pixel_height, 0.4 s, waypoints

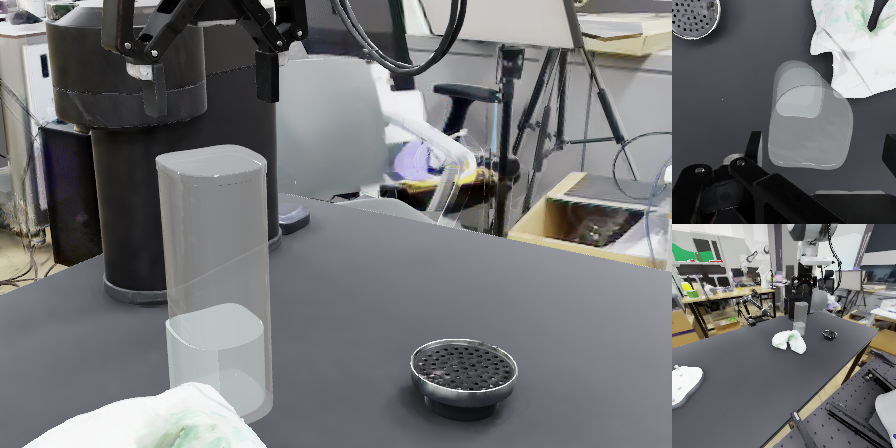R -89 127 605, 0 100 0, -80 0 -60, 84. Camera 381, 0 34 94, 100 0 0

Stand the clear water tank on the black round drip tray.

R215155218501506501501
